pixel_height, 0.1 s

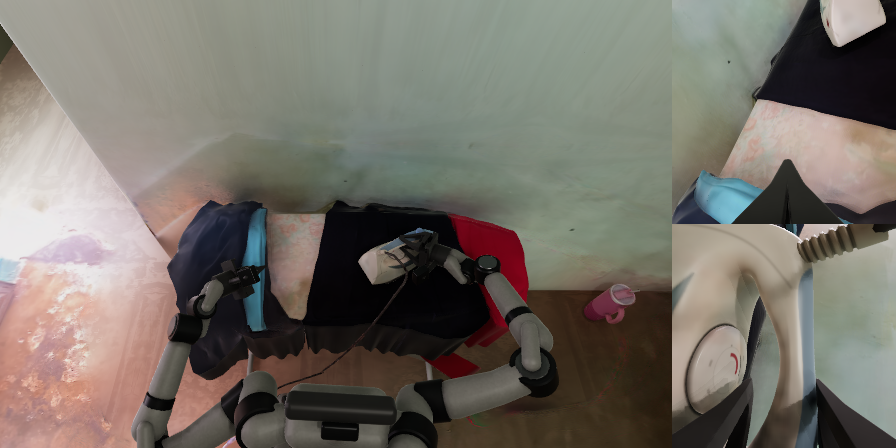R 222 1021 567, -84 25 48, -15 -96 24, 37. L -170 989 468, 71 39 59, 38 50 -78, 0. Camera 1146, 2 85 52, 100 -3 0

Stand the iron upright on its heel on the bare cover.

R402237164507497498463 L262268157500500500500
